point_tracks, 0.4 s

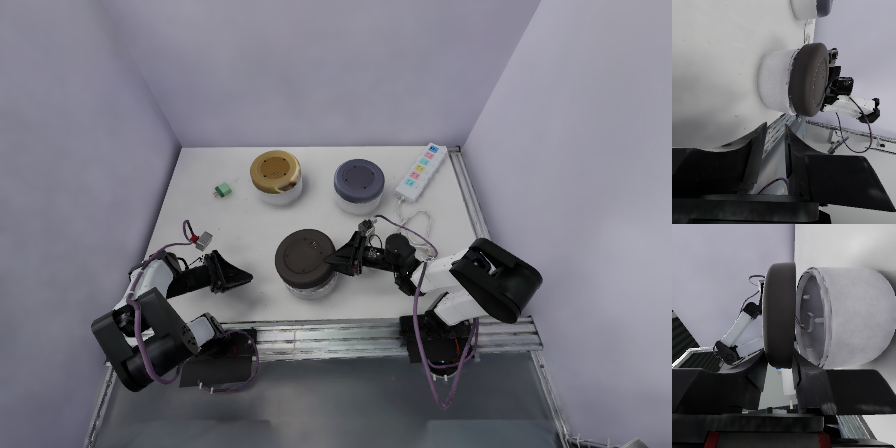R -18 100 775, -96 -17 22, 10 52 85, 35. L -249 146 781, 79 -21 57, 44 -45 -78, 29. Camera 857, 2 -51 -86
0: (372.9, 269.7, 0.749)
1: (328.3, 256.3, 0.752)
2: (330.6, 264.7, 0.798)
10: (199.0, 291.9, 0.713)
11: (247.3, 274.0, 0.762)
12: (243.9, 279.4, 0.800)

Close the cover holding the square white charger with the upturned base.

0: (372.2, 270.8, 0.754)
1: (328.6, 259.9, 0.770)
2: (329.4, 262.8, 0.787)
10: (199.0, 291.9, 0.713)
11: (247.3, 273.9, 0.762)
12: (243.8, 279.5, 0.801)
